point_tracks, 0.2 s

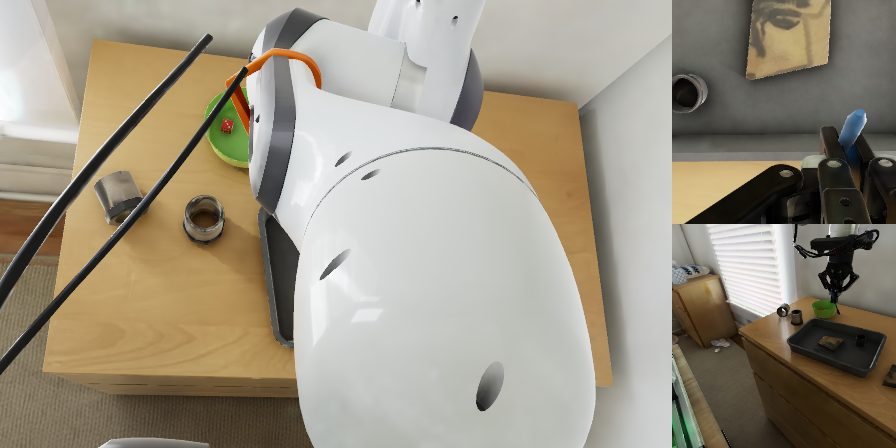R 21 -40 776, -19 48 86, -96 8 -26, 7. Camera 850, 23 -30 -93
0: (376.2, 134.9, 0.674)
1: (362.6, 191.7, 0.780)
2: (342.0, 193.3, 0.773)

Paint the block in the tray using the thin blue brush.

0: (355.6, 134.7, 0.670)
1: (339.2, 177.1, 0.783)
2: (323.6, 178.1, 0.777)
